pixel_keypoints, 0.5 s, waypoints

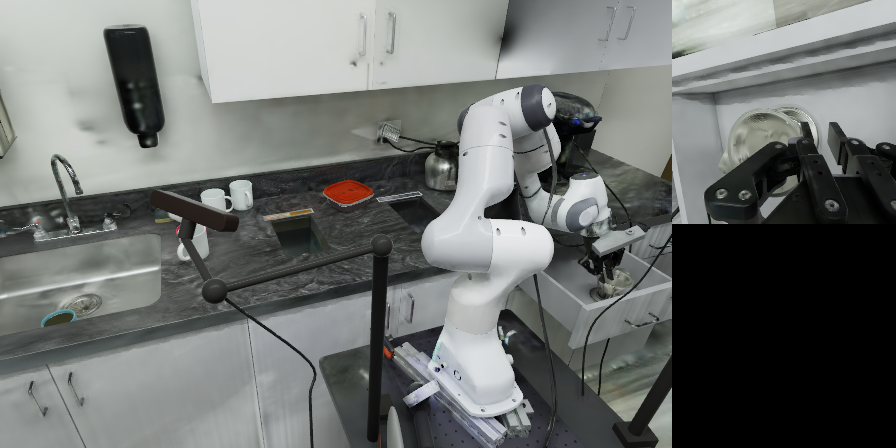R 820 162 1333, 39 86 33, -92 40 4, 22. Camera 763, 0 -86 -50

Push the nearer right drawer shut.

R777528484793586450785589447
